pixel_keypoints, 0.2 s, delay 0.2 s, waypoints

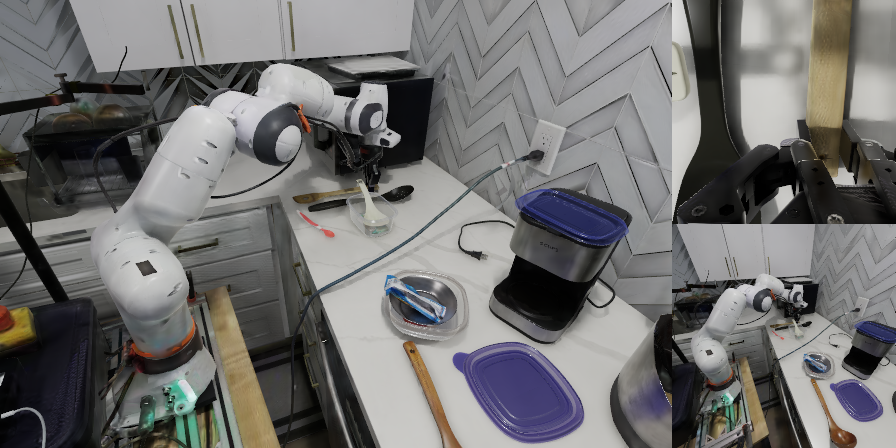R 116 -127 1179, 1 81 59, -23 -57 79, 25. Camera 582, -2 -82 -57

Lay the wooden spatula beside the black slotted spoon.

R535397500536452495530440505
